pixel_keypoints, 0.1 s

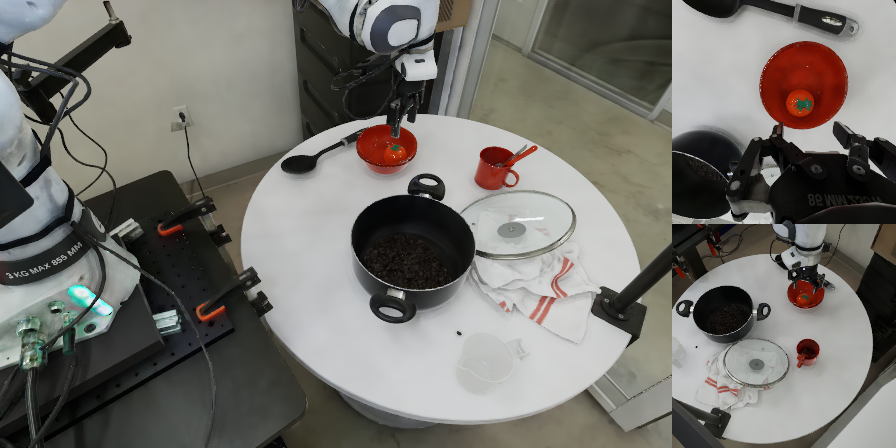R 170 -240 956, 3 67 74, 60 -60 52, 76. Camera 690, -3 -66 -75

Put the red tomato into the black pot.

R571290501556369504574344499
